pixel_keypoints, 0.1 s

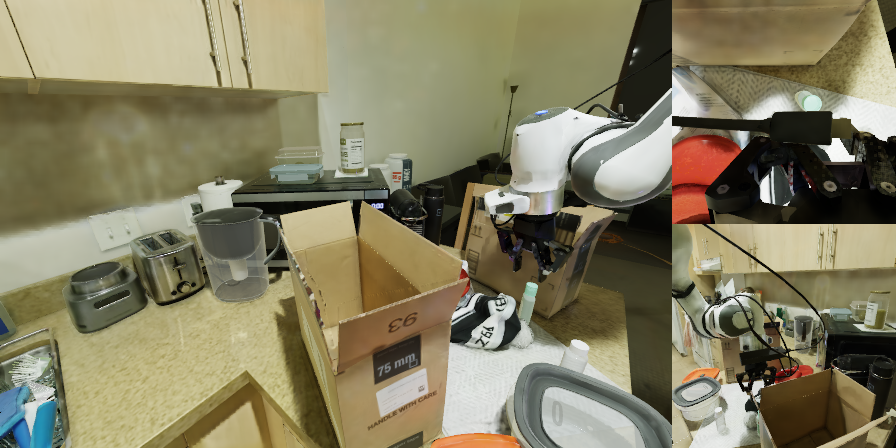R 440 109 616, 25 86 44, 45 30 -84, 49. Camera 501, -5 -93 -36

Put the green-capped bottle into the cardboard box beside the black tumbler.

R698524536678576535712599529
